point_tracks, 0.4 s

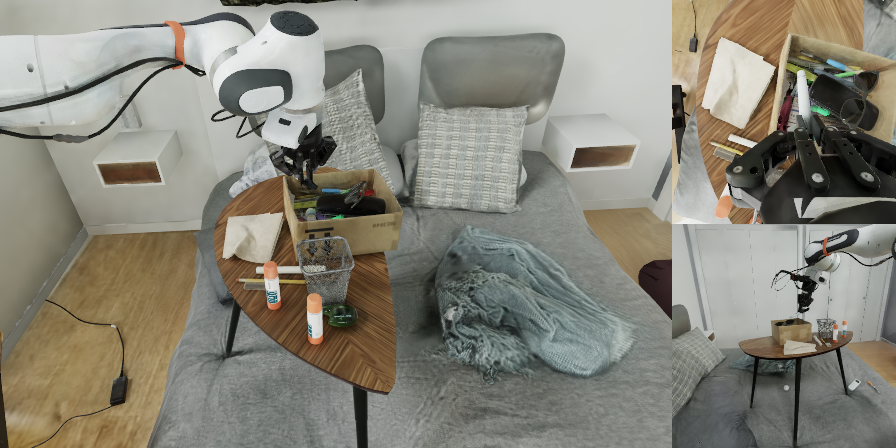R -64 -98 947, -1 57 82, 92 -32 23, 15. Camera 652, 0 -82 -58
0: (302.4, 134.5, 0.848)
1: (297.0, 179.3, 0.943)
2: (312.9, 174.3, 0.951)

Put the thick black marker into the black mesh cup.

0: (301.7, 137.6, 0.852)
1: (298.7, 182.8, 0.944)
2: (308.9, 179.5, 0.951)
